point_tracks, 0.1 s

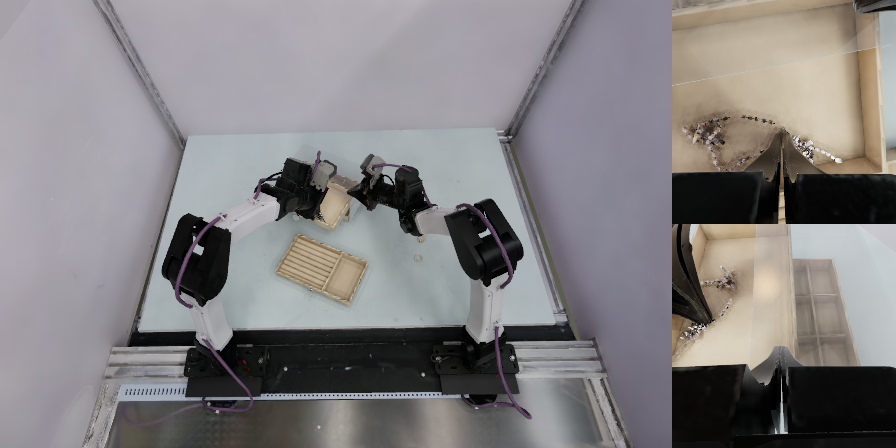R 42 -93 1044, -85 -32 43, 50 -77 41, 0. L -54 -42 1055, 44 -5 90, 79 51 -36, 0. Camera 972, -3 -51 -86
0: (389.5, 203.6, 0.993)
1: (349.2, 193.5, 1.040)
2: (352.6, 188.3, 1.048)
10: (294.4, 210.3, 0.948)
11: (319.9, 211.1, 1.052)
12: (314.5, 207.6, 1.059)

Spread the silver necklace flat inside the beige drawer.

0: (389.2, 205.6, 0.998)
1: (349.0, 196.3, 1.046)
2: (352.4, 191.2, 1.054)
10: (287.4, 201.5, 0.939)
11: (315.1, 202.0, 1.041)
12: (310.0, 198.1, 1.048)
